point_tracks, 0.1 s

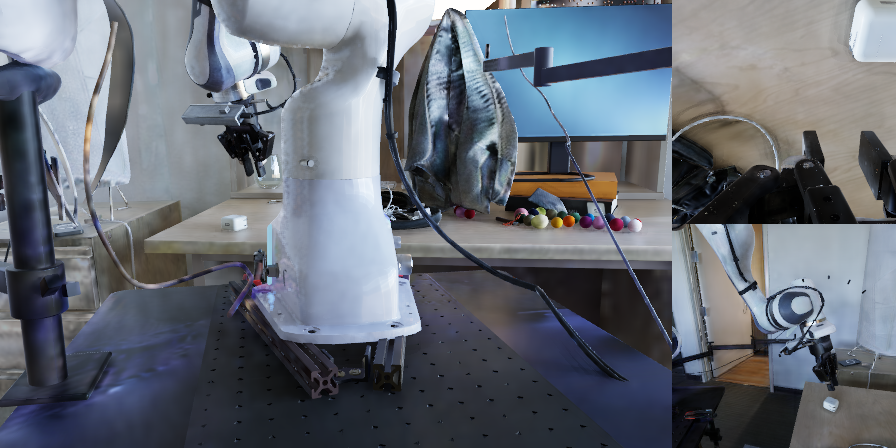R -175 -115 1263, 18 85 49, -87 -10 49, 28. Camera 260, -2 -98 -20
0: (240.8, 118.3, 1.205)
1: (264.2, 171.3, 1.251)
2: (246.3, 170.1, 1.275)

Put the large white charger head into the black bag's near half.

0: (222.8, 125.6, 1.212)
1: (254.5, 178.4, 1.248)
2: (222.6, 176.1, 1.293)
